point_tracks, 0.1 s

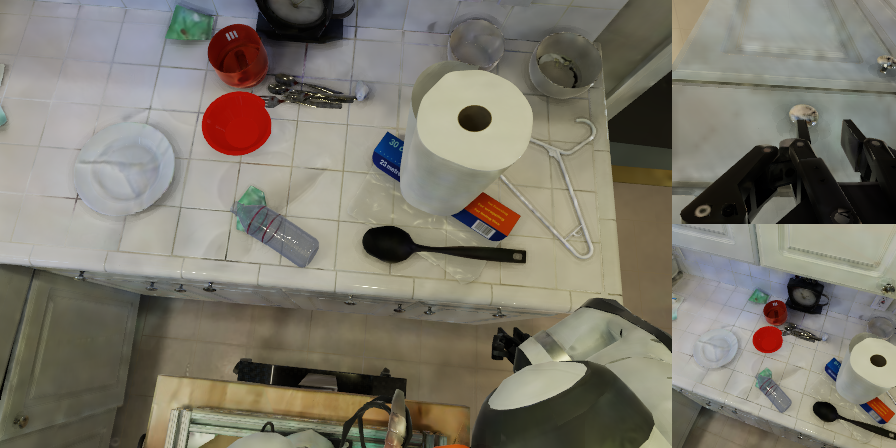R 366 233 905, -1 -16 99, -100 0 -1, 30. Camera 860, 0 -26 -97
0: (535.7, 361.7, 0.787)
1: (521.1, 334.4, 0.905)
2: (497.5, 334.4, 0.905)

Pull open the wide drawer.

0: (538.6, 361.5, 0.787)
1: (523.4, 333.0, 0.905)
2: (500.0, 333.0, 0.905)
